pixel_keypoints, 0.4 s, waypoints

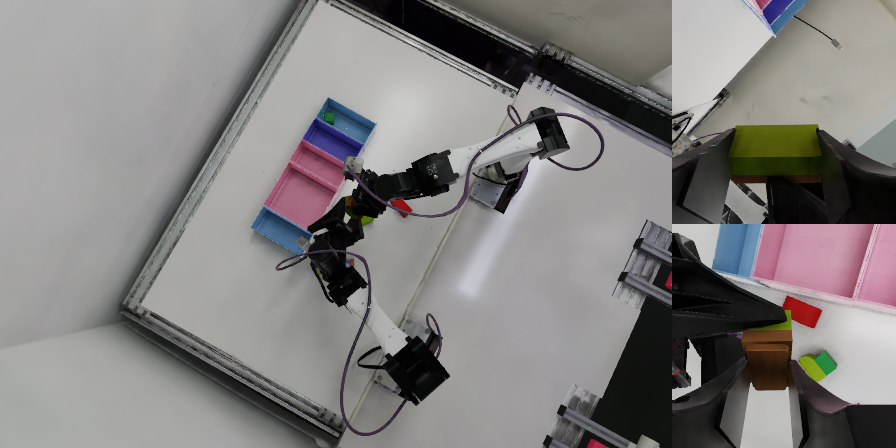R 54 -48 1140, -76 13 64, 24 -85 46, 31. L 31 -38 1165, 4 -81 59, -59 -49 -64, 63. Camera 1336, 0 -12 -99

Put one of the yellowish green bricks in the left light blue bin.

R566458490524480493527461489 L511536500503468503520488497
